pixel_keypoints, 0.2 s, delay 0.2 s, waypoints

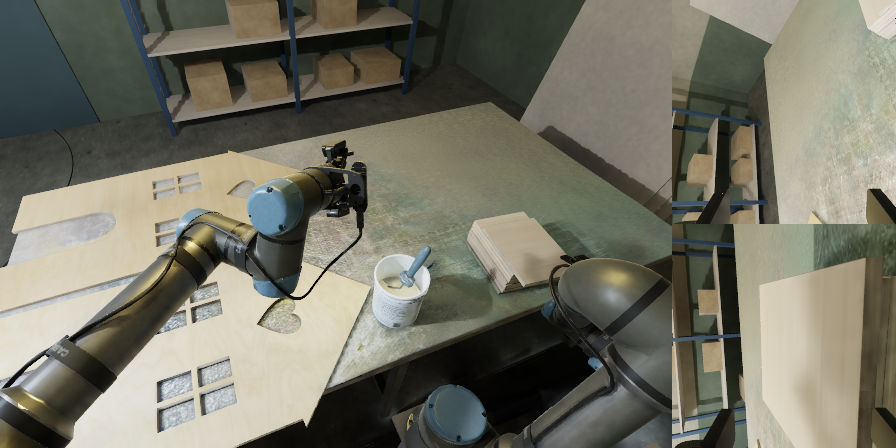R 666 135 1034, -22 -39 89, 9 90 42, 87. L 32 -108 760, 41 -27 87, 6 96 27, 88. Camera 1016, 0 -69 -72

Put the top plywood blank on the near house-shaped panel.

R751604526720546523714595525 L491440501516463501513389500
